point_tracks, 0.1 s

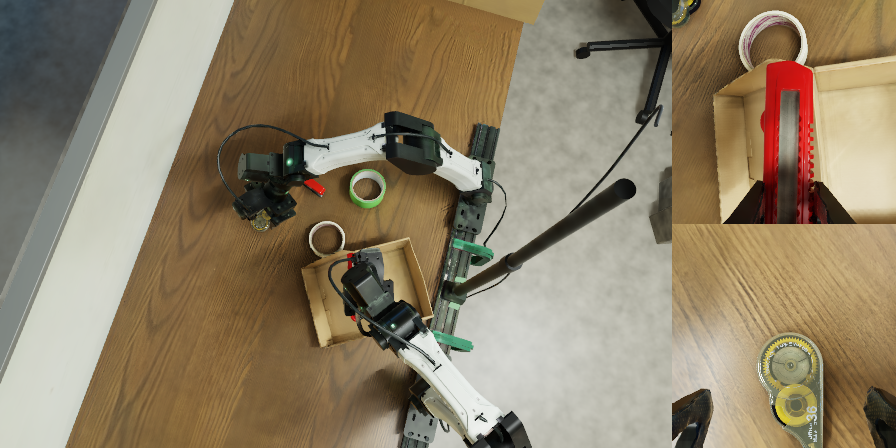R -176 -27 1301, -39 51 77, -63 -76 19, 75. L 47 129 1152, -23 -22 95, 97 -8 21, 24. Camera 1322, 0 -24 -97
0: (278.8, 185.2, 1.209)
1: (275.5, 227.9, 1.292)
2: (252.0, 198.5, 1.310)
10: (374.2, 304.0, 1.038)
11: (367.8, 283.0, 1.157)
12: (347.9, 285.0, 1.147)

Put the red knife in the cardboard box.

0: (278.6, 185.2, 1.209)
1: (275.5, 228.1, 1.292)
2: (251.7, 198.4, 1.310)
10: (392.4, 303.7, 1.047)
11: (374.2, 283.8, 1.162)
12: (365.6, 285.4, 1.156)
